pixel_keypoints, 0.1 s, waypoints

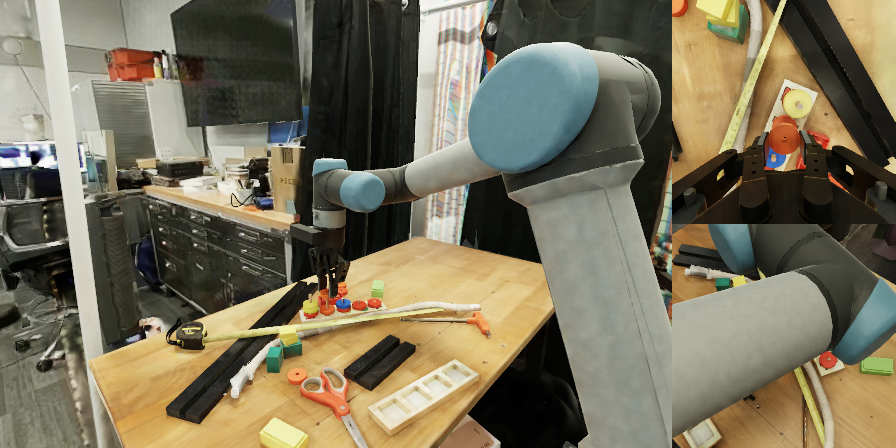R -20 152 840, -2 97 23, -62 -19 76, 33. Camera 437, -2 -97 -25

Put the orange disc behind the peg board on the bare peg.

R493527504495600518489596488
